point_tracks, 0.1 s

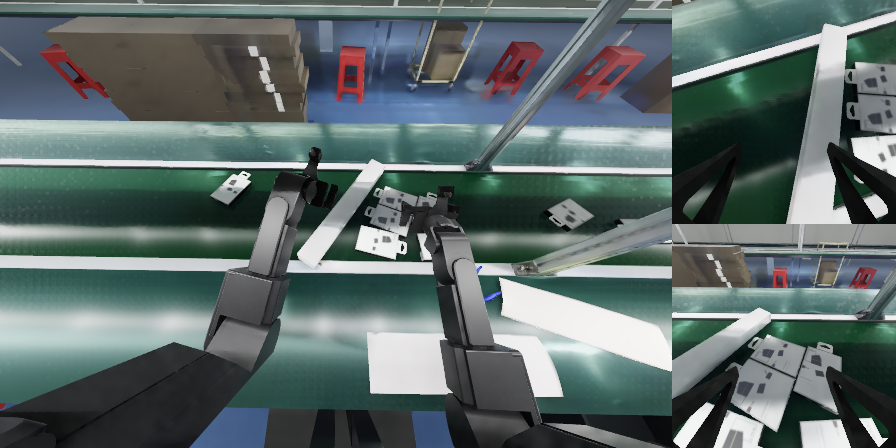R 250 -56 554, 0 -61 79, 100 1 0, 99. L -60 -98 573, 18 -11 98, 94 30 -15, 99. Base. Camera 588, 0 -51 -86
0: (438.2, 231.0, 0.459)
1: (400.5, 204.8, 0.554)
2: (440.9, 205.0, 0.554)
10: (302.2, 189.1, 0.456)
11: (334.8, 197.4, 0.564)
12: (298.5, 186.7, 0.581)
base: (0.000, 0.000, 0.000)

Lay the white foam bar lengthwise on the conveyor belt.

10: (324.8, 182.6, 0.483)
11: (351.9, 199.9, 0.587)
12: (318.3, 187.3, 0.613)
base: (0.000, 0.000, -0.001)
